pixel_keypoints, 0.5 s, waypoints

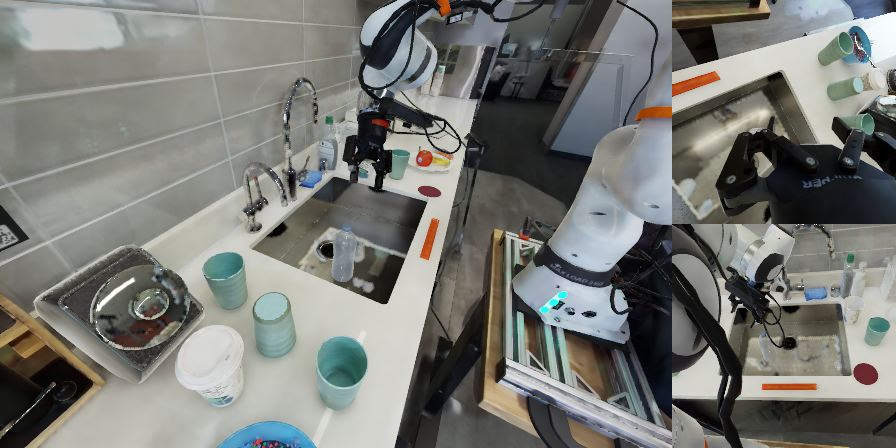R 74 -90 631, -10 99 2, -74 -6 -67, 88. Camera 681, 5 -80 -60

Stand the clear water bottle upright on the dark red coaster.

R541404675545469581510447680
